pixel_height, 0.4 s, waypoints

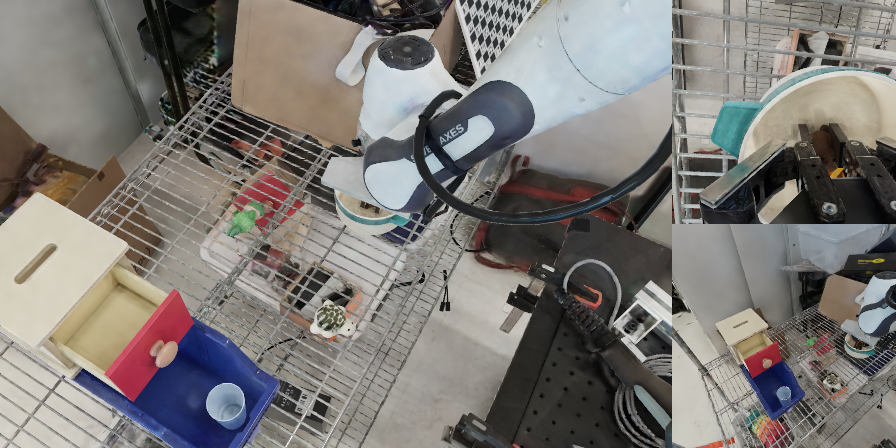R 62 834 576, -7 100 5, -92 -8 39, 23. Camera 847, 0 84 54, 100 0 0

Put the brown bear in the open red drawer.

R374192045500500500477
